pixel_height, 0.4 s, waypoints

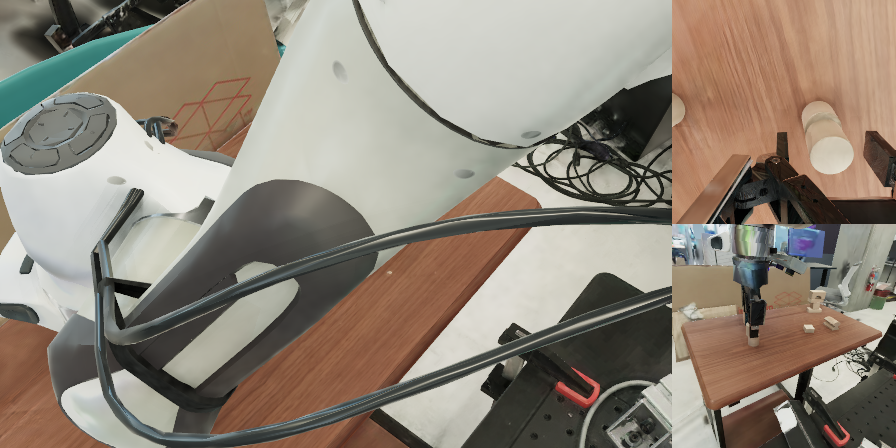R -161 700 342, 0 100 0, 59 0 -80, 59. Camera 749, 0 79 61, 100 0 0

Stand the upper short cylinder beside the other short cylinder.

R155399049500500500460
